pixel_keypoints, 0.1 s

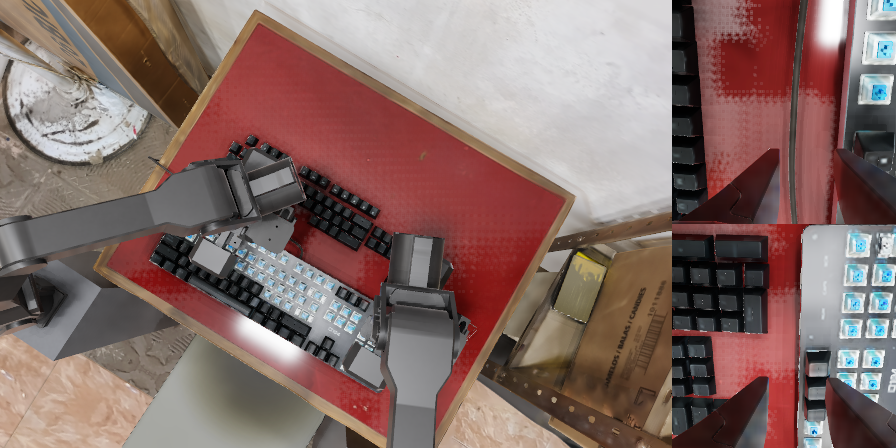R 78 121 758, 0 5 100, -51 86 -4, 23. L -138 -13 835, 3 5 100, -48 87 -3, 21. Camera 890, 0 -10 -99

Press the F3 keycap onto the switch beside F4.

R565643500563606500546649500 L415440508422473506436436507
